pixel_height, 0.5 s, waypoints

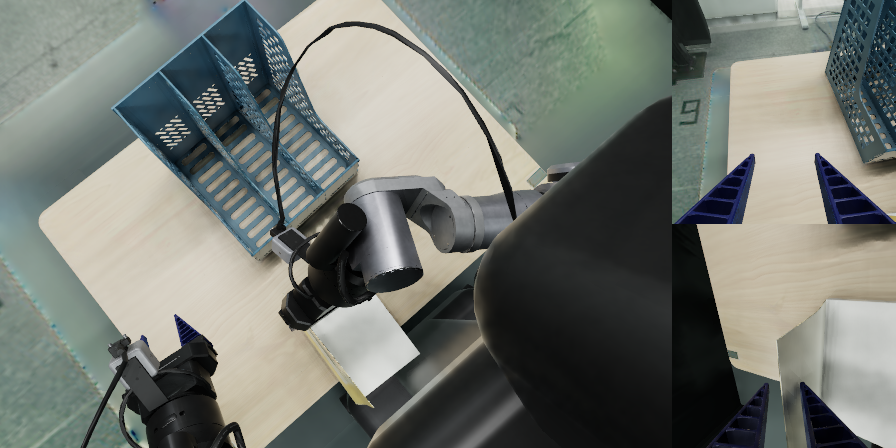R -57 834 -8, -43 84 -31, 69 54 49, 29. L -252 768 -21, -44 58 68, 84 0 54, 53. Camera 978, 0 99 17, 100 0 0

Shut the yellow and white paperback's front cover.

R289328143503498493501 L160331209500500500499
